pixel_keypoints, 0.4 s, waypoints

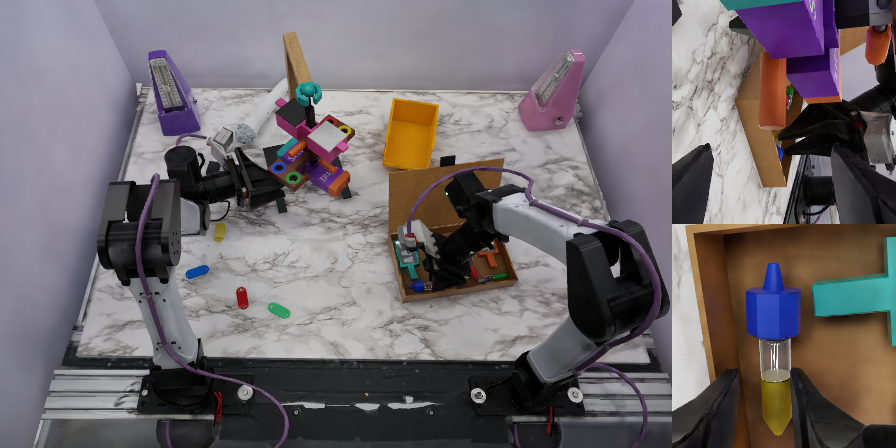R 195 116 977, -56 58 59, -8 -75 66, 22. L -117 -77 997, 90 -30 32, 20 -35 -91, 52. Camera 936, 1 -50 -87

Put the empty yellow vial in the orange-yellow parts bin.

R638539514598599514593579510 L387469500445432497442456503
